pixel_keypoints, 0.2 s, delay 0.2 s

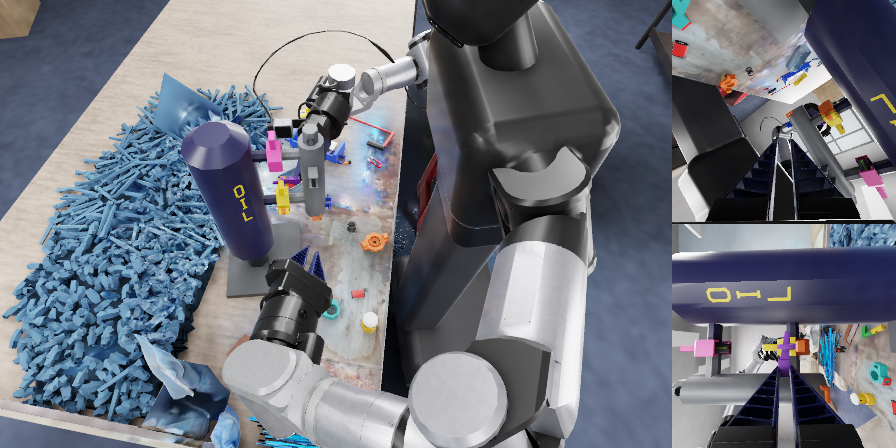R -82 -98 783, -40 76 -52, -1 56 83, 15. L -47 55 709, 12 -52 85, -78 -57 -24, 19. Camera 887, 0 -53 -85

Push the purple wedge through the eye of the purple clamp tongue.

R485376499460420492461441506 L462608500468536501482551499
